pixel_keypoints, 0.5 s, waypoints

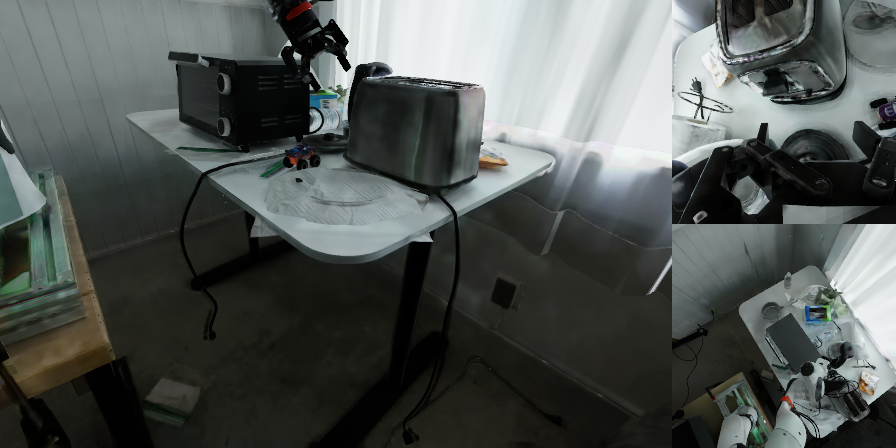R -4 -320 724, 56 78 27, -72 62 -31, 87. Camera 243, 3 -88 -48

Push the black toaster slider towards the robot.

done
